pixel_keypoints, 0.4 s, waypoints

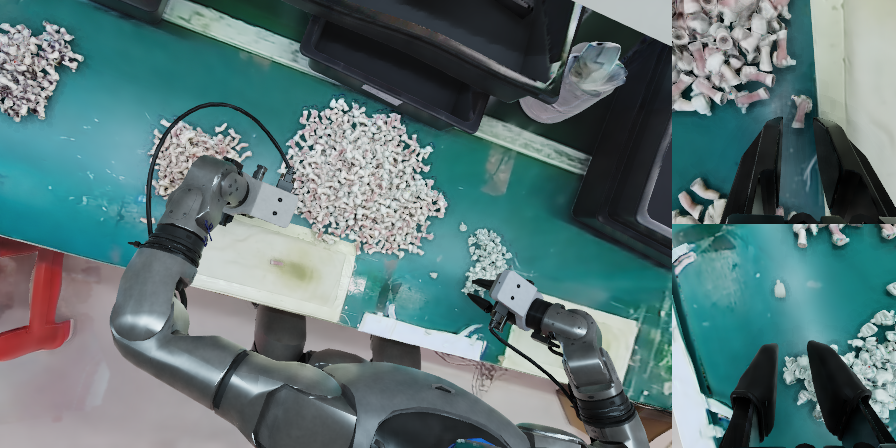R 239 113 751, -65 -24 72, 52 -83 19, 20. L -124 -31 709, 20 14 97, -35 93 -6, 20. Camera 735, 20 0 -98

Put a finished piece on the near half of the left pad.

R676629504607603508620570504 L393448511420487509428457509
